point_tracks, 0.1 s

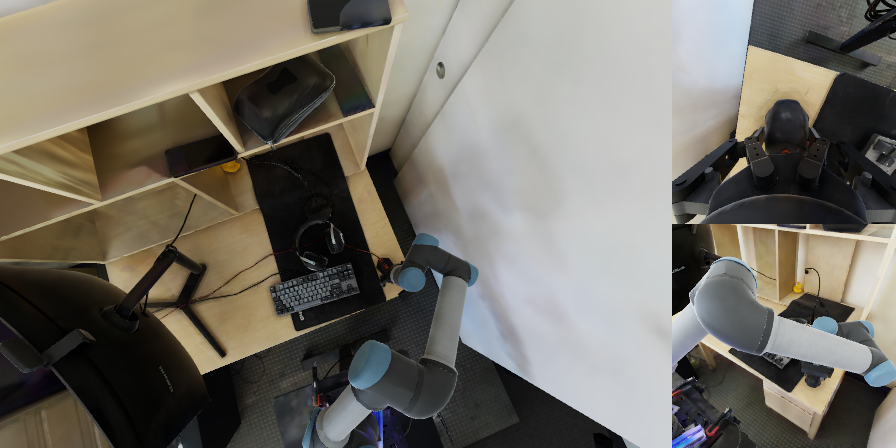R 224 201 1124, -5 9 99, -80 59 -10, 66. Camera 1178, 0 -16 -99
0: (397.7, 274.8, 1.004)
1: (397.5, 265.8, 1.128)
2: (381.5, 278.2, 1.119)

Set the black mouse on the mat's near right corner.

0: (390.7, 283.0, 1.000)
1: (388.2, 276.3, 1.121)
2: (378.9, 281.9, 1.117)
